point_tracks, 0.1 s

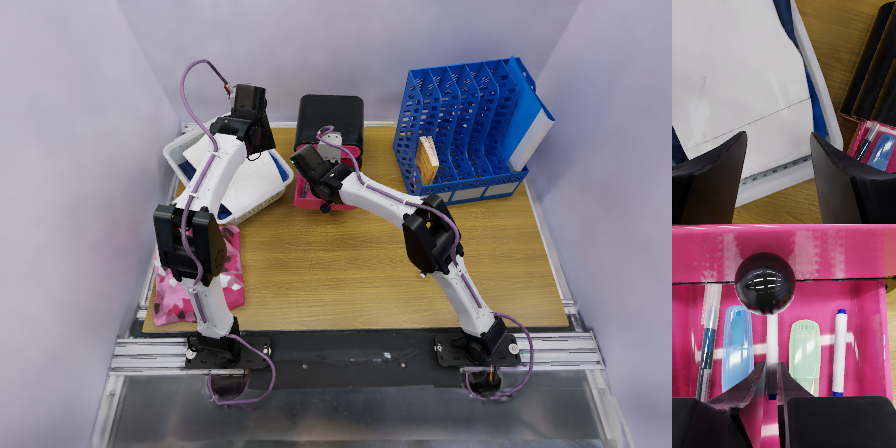R -26 -128 1055, 4 -40 92, 100 6 -2, 10. L -215 -206 973, -20 -26 95, 95 -27 13, 52. Camera 962, 0 -49 -87
0: (323.8, 192.4, 0.945)
1: (321.8, 178.7, 1.055)
2: (332.1, 179.3, 1.055)
10: (253.5, 148.6, 0.859)
11: (267.5, 142.2, 0.977)
12: (240.6, 149.0, 0.968)

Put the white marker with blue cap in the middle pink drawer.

0: (323.4, 192.9, 0.946)
1: (319.7, 178.8, 1.056)
2: (333.6, 179.4, 1.055)
10: (253.5, 148.6, 0.859)
11: (267.5, 142.2, 0.977)
12: (240.5, 149.0, 0.968)
